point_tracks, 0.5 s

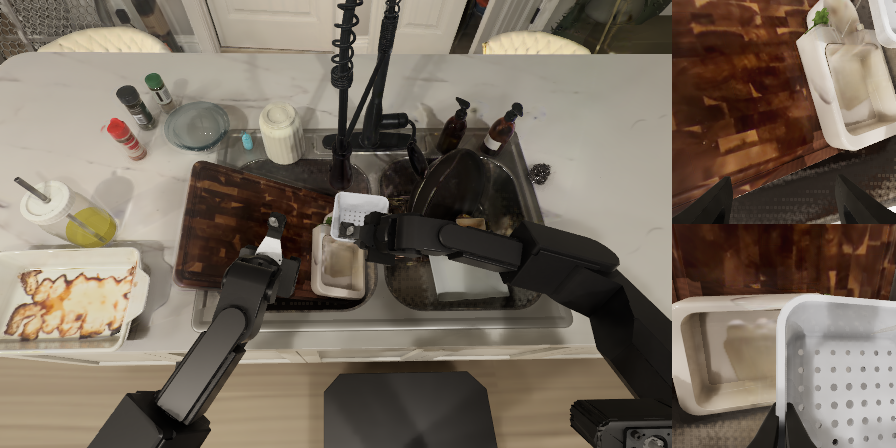R 51 40 770, -51 12 85, 12 -97 20, 3. L -115 78 683, 7 -7 100, 97 25 -5, 56. Camera 950, 1 -43 -90
0: (394.0, 237.3, 0.668)
1: (358.3, 246.9, 0.768)
2: (359.4, 236.8, 0.772)
10: (260.1, 276.9, 0.563)
11: (296.0, 268.2, 0.681)
12: (259.2, 258.6, 0.684)

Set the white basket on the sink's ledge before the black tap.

0: (380.4, 230.0, 0.677)
1: (347.5, 239.6, 0.778)
2: (348.5, 230.9, 0.782)
10: (260.1, 276.9, 0.563)
11: (296.1, 268.3, 0.681)
12: (259.1, 258.5, 0.684)
